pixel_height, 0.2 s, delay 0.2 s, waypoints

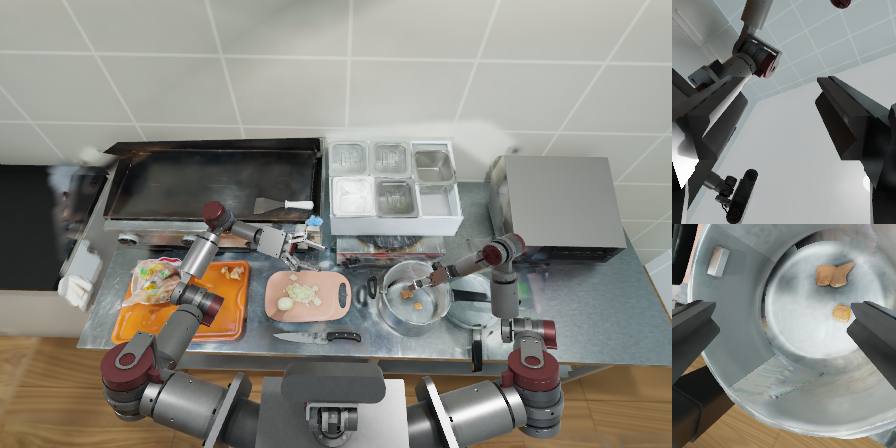R 303 1181 516, -37 92 13, 89 32 31, 80. L -39 915 486, 88 -18 -45, 29 -54 79, 48. Camera 1399, 1 83 55, 100 -1 0

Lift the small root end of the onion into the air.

R420286219501499500501 L320259484500500500501
